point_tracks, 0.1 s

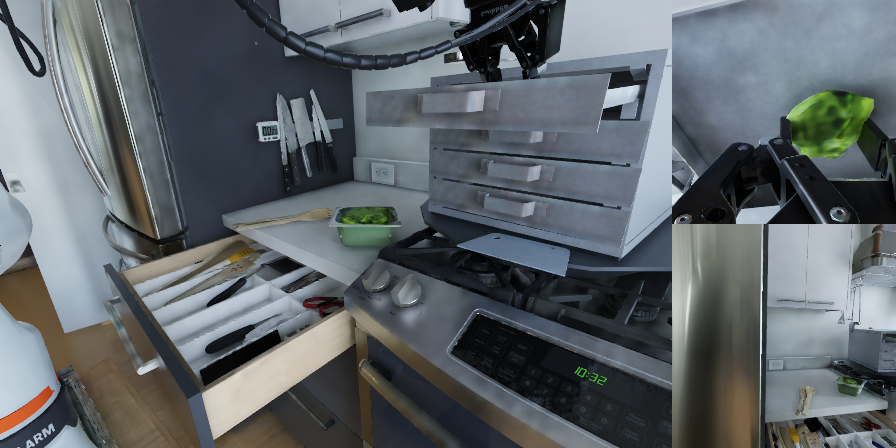R 238 -179 461, 40 80 45, -42 -28 86, 52. Camera 339, -7 -94 -33
0: (496.9, -9.1, 0.407)
1: (539.4, 88.3, 0.430)
2: (492.3, 91.5, 0.492)

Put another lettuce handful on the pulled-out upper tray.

0: (489.4, -25.0, 0.407)
1: (542.9, 71.9, 0.418)
2: (478.6, 79.3, 0.504)
